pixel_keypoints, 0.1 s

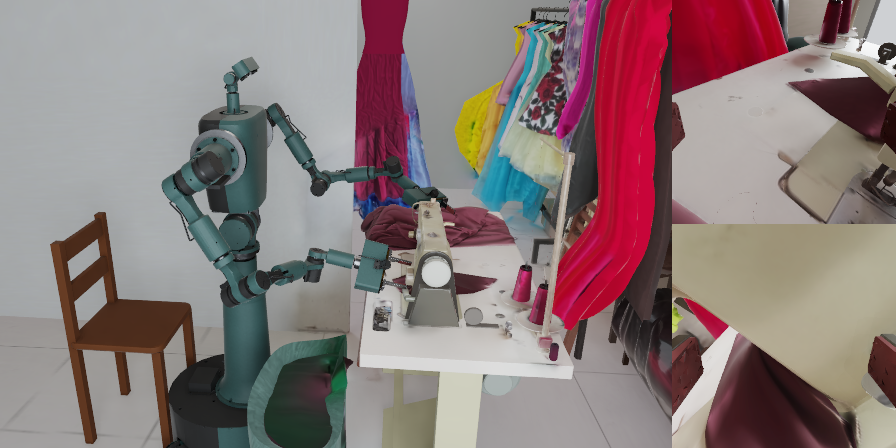R 211 154 1808, 97 23 -4, -23 88 -42, 68. L 386 -43 2139, 52 52 -68, -83 11 -55, 85. Camera 840, 0 -94 -34

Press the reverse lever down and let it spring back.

R531557498571553499566592499 L585459500594485499617480501
